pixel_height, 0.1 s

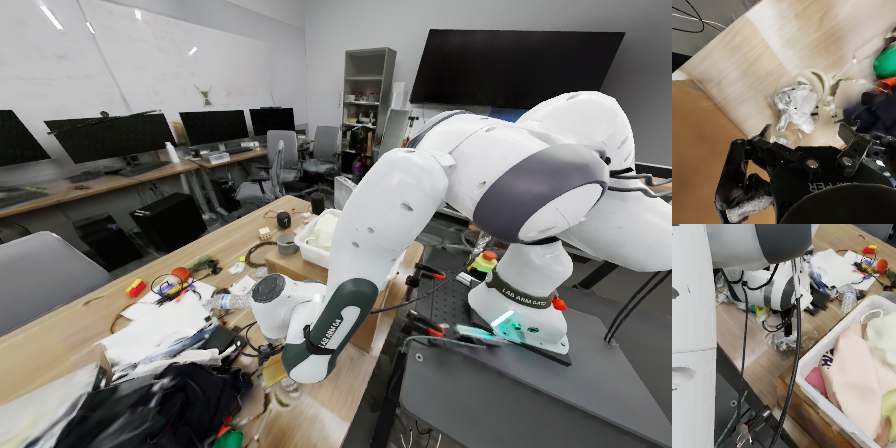R -124 665 239, 0 100 0, -90 1 -43, 100. Camera 789, 1 58 82, 100 -2 0

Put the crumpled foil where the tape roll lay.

R290355124500500500501
